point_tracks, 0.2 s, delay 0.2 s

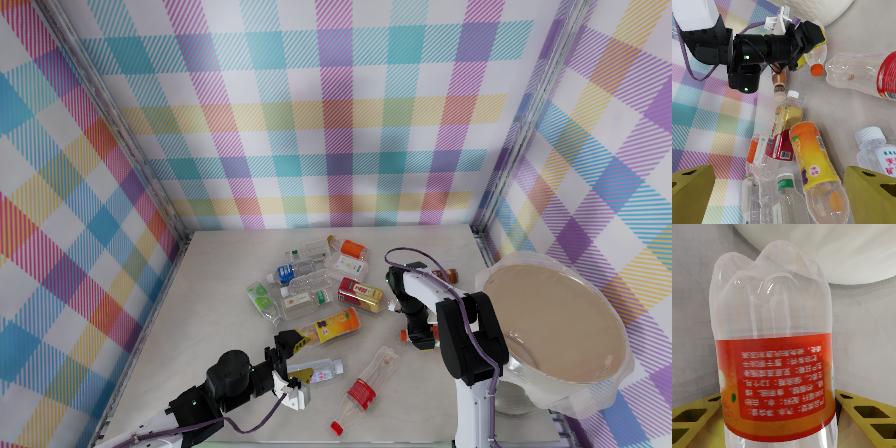R 260 318 873, 43 76 49, -14 60 -79, 52. L -65 298 691, 81 -18 56, 5 97 25, 79. Camera 888, -3 -70 -71
0: (414.5, 309.6, 0.814)
1: (425.9, 324.7, 0.902)
2: (428.4, 347.1, 0.845)
10: (256.2, 380.8, 0.624)
11: (308.6, 374.6, 0.703)
12: (305.5, 336.7, 0.679)

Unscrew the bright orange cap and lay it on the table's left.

0: (401.6, 302.7, 0.697)
1: (404.0, 314.6, 0.800)
2: (406.5, 326.5, 0.781)
10: (257.0, 362.2, 0.612)
11: (309.8, 363.3, 0.688)
12: (308.7, 322.1, 0.671)
